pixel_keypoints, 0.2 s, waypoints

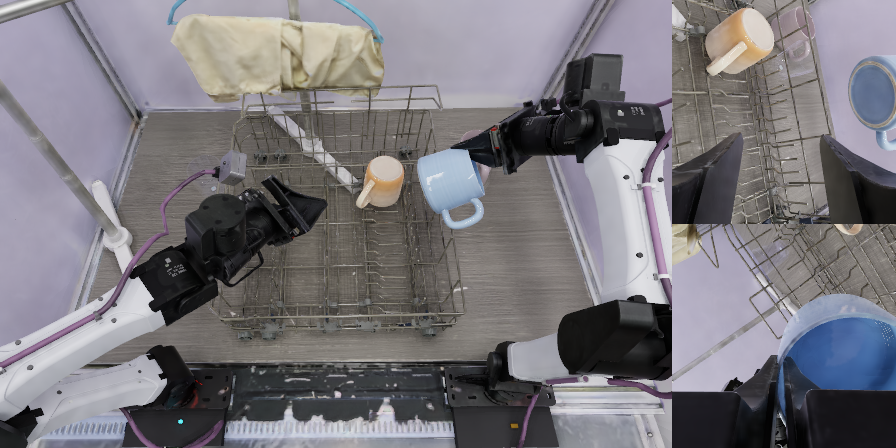R 210 -127 672, -57 -13 81, 33 87 37, 5. L -49 -30 684, 51 -60 62, 63 -23 -74, 54. Camera 856, -1 -50 -87

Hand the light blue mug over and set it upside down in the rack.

R646334523573331484573350481 L427543477472437440462471467
